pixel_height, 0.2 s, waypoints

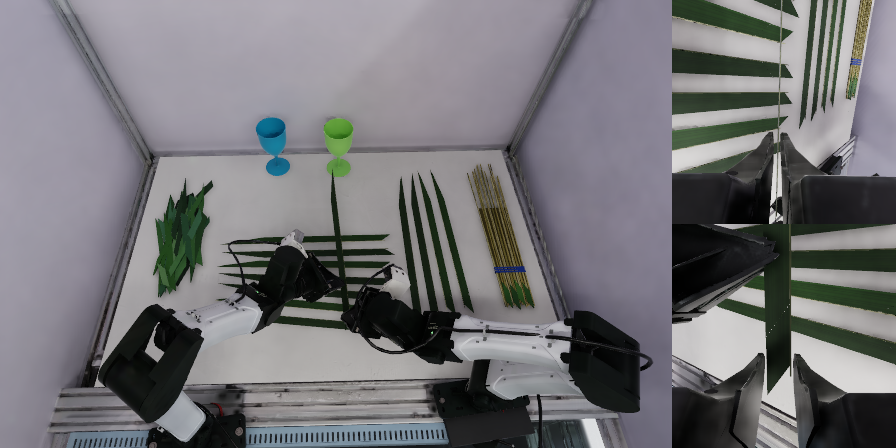R 31 883 329, -51 59 63, 79 61 7, 21. L -3 882 412, 61 55 57, 63 -78 7, 2. Camera 985, -1 84 55, 100 1 0

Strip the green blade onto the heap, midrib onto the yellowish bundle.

R352316102500500500490 L334284105498502501498
